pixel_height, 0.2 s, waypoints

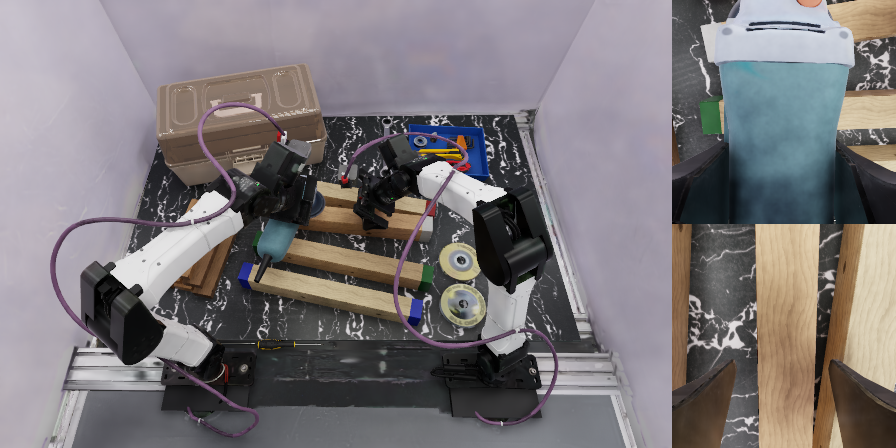R 60 866 536, -64 77 9, 12 -1 99, 68. L -108 745 473, 16 79 59, 96 0 -27, 58. Camera 947, -1 86 51, 100 2 0

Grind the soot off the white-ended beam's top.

R366219060498501499501 L293208204503500499460
